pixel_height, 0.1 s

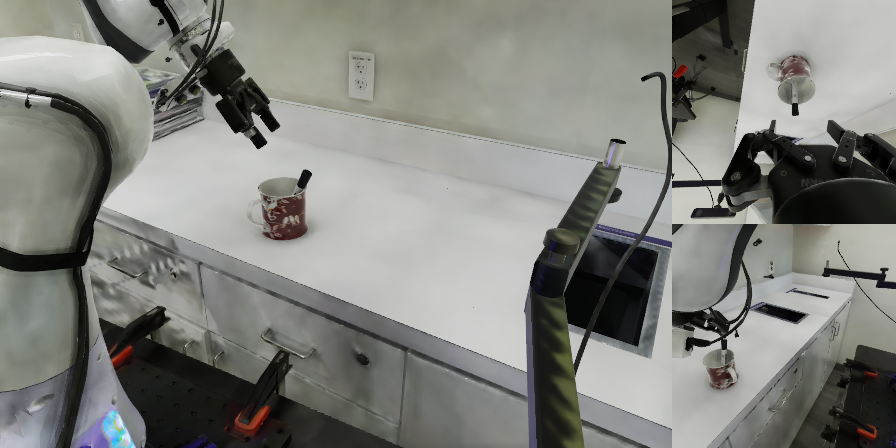R -119 310 910, 57 82 -8, 15 0 99, 88. Camera 498, 0 47 88, 100 0 0

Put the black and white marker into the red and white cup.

R269137191499500500500
